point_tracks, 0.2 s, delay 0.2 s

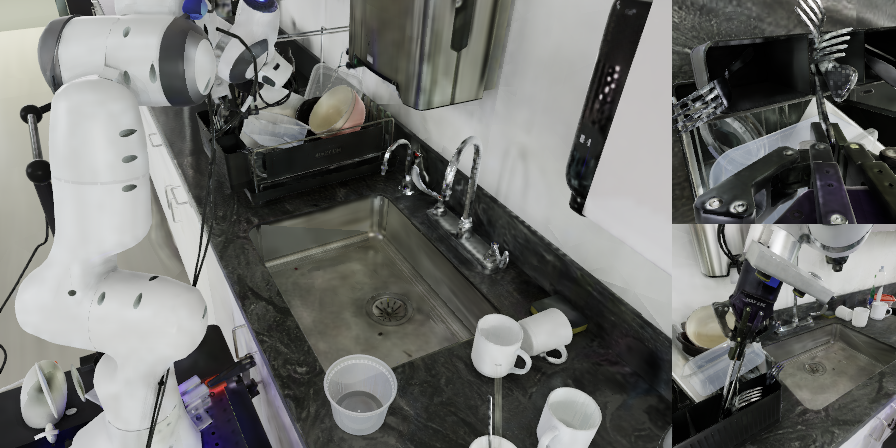R -226 -271 1350, -24 46 86, -32 -87 38, 4. Camera 809, 1 -80 -59
0: (248.0, 79.2, 1.247)
1: (244.4, 116.8, 1.345)
2: (241.8, 108.9, 1.355)

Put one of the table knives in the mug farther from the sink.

0: (251.8, 64.2, 1.206)
1: (247.6, 103.4, 1.305)
2: (245.4, 96.8, 1.312)
